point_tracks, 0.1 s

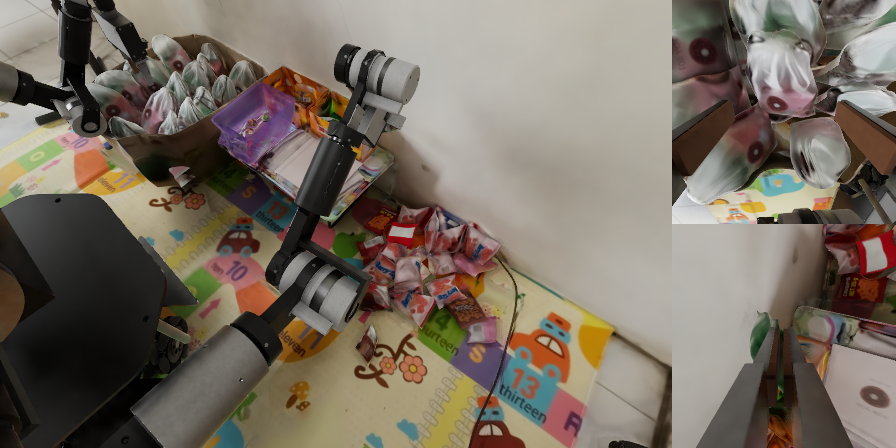R 125 -230 768, 36 5 93, -45 88 13, 2. L -576 -443 961, -2 54 84, 72 59 -36, 74. Camera 916, 0 -51 -86
0: (376.2, 107.7, 0.656)
1: (390.8, 122.6, 0.766)
2: (386.4, 131.4, 0.769)
10: (120.1, 33.1, 0.859)
11: (150.3, 81.7, 0.944)
12: (134.1, 68.2, 0.977)

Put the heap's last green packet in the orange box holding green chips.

0: (355.2, 93.7, 0.680)
1: (373.2, 110.1, 0.790)
2: (369.1, 117.6, 0.793)
